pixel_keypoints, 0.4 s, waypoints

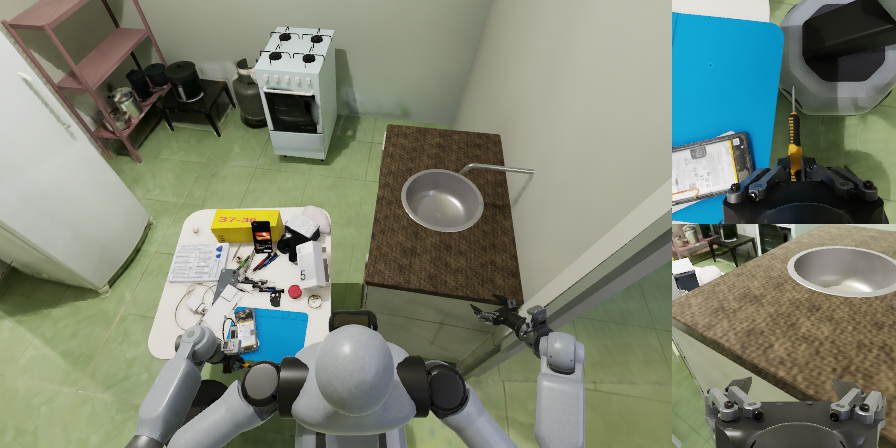R 493 257 1144, -30 -26 92, 92 -32 21, 90. L -327 499 1197, 21 56 80, 3 82 -58, 12. Camera 1328, -3 -57 -82

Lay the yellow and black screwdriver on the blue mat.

L421667543434687541435678535
